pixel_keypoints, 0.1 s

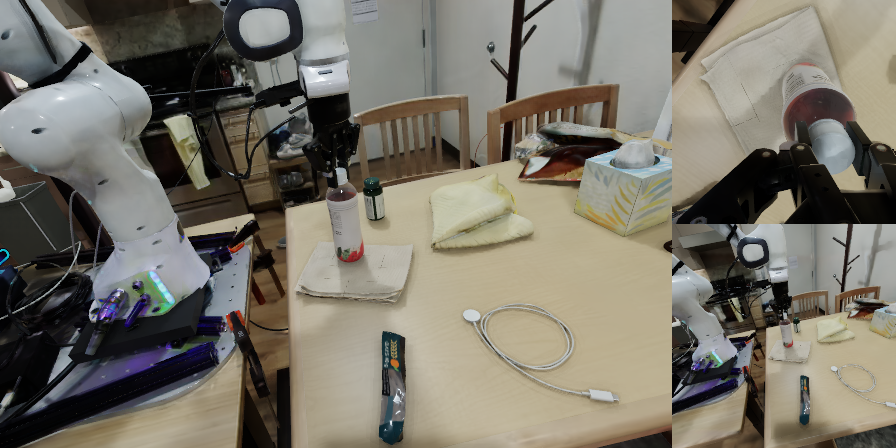R 4 -89 676, 13 83 54, 63 -49 61, 32. Camera 480, -17 -84 -52

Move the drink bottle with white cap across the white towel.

R493344508500439518506432489
